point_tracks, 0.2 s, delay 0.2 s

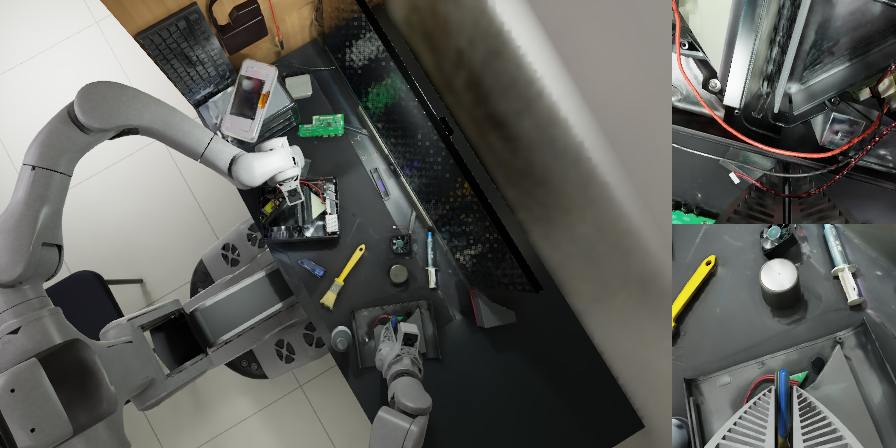R 146 264 1236, 2 -26 96, 98 17 3, 13. L -132 -155 1311, -5 -9 99, -94 35 -1, 4. Camera 1309, 0 -10 -99
0: (398.6, 353.3, 1.120)
1: (387.2, 327.5, 1.236)
2: (400.2, 329.7, 1.237)
10: (284.0, 165.1, 1.191)
11: (282.4, 167.7, 1.310)
12: (290.7, 164.7, 1.311)

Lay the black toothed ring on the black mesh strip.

0: (398.8, 353.5, 1.122)
1: (390.0, 328.3, 1.237)
2: (397.8, 329.6, 1.238)
10: (284.0, 165.5, 1.193)
11: (283.1, 167.9, 1.312)
12: (290.1, 165.3, 1.312)
